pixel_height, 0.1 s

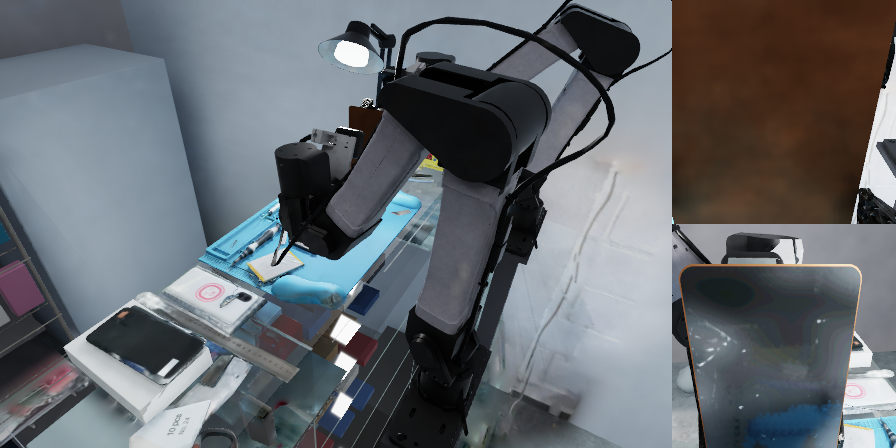R 72 281 680, -62 1 -79, -79 2 62, 94. L 46 329 637, 54 0 84, 84 -2 -54, 74. Camera 514, 0 57 82, 100 0 0

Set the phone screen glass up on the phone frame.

R375133236499498499500 L363169186500500500490
